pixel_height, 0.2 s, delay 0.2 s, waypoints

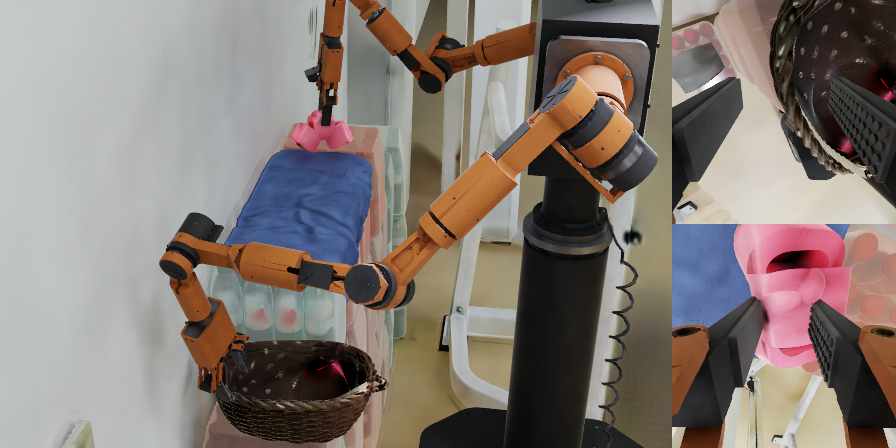R -26 910 2258, -9 98 15, -19 -17 97, 29. L -178 1105 1504, 20 92 34, 45 -39 80, 56. Camera 1264, 0 47 88, 100 0 0

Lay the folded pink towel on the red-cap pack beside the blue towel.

R333100347499503500471 L234381161500499501502
